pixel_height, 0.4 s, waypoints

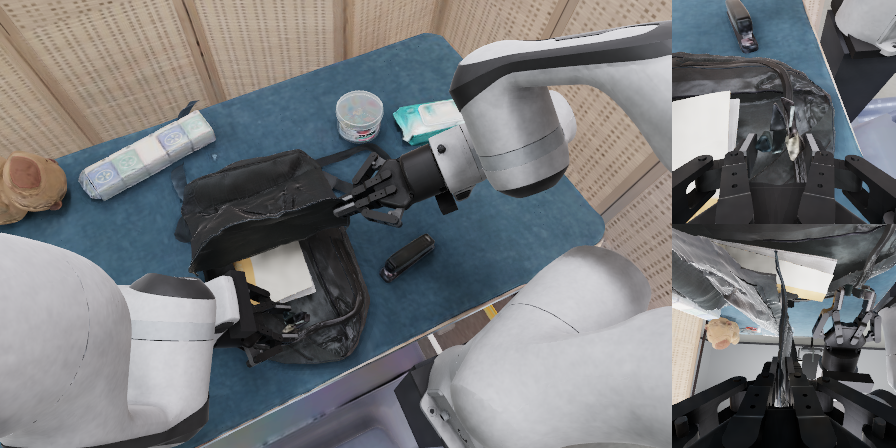R 8 585 345, -89 42 -18, 23 7 -97, 5. L -97 727 197, 64 74 19, 28 0 -96, 40. Camera 805, -1 88 47, 100 1 0

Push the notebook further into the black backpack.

R345206220500500500495 L286307060500481500460
